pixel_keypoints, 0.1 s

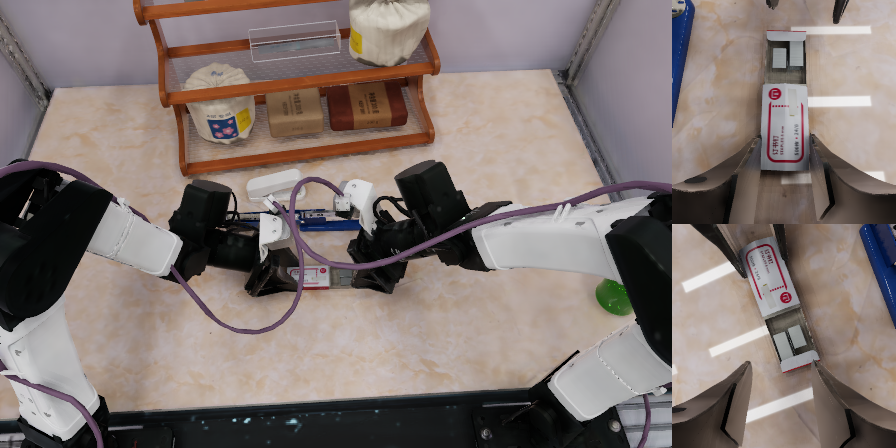R 36 69 781, -74 20 64, 33 -72 61, 47. L -63 82 816, 92 19 35, 5 82 -57, 38. Camera 745, 0 -56 -83

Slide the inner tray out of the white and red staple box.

R571550480507565519533532505 L389555500462596502462553498
